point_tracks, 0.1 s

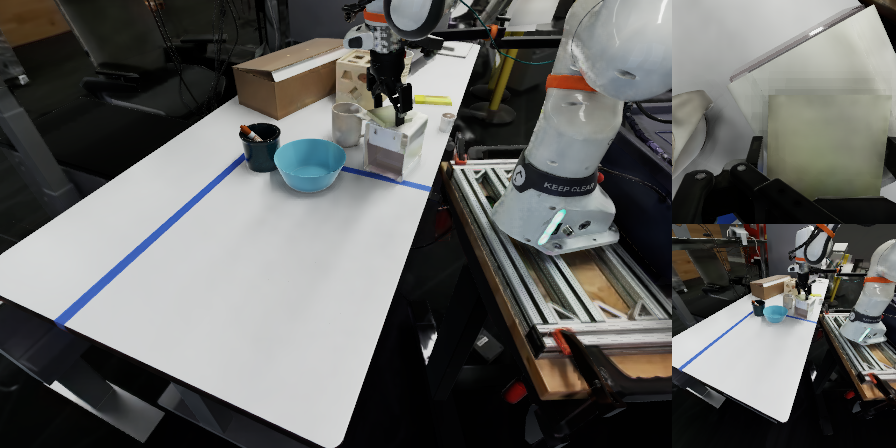R 128 -257 863, 13 68 72, 46 60 -65, 88. Camera 535, 1 -74 -68
0: (387.9, 68.2, 0.777)
1: (376.9, 109.0, 0.898)
2: (402.0, 127.1, 0.828)

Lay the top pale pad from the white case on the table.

0: (388.1, 66.5, 0.774)
1: (377.1, 107.7, 0.896)
2: (402.3, 125.8, 0.825)
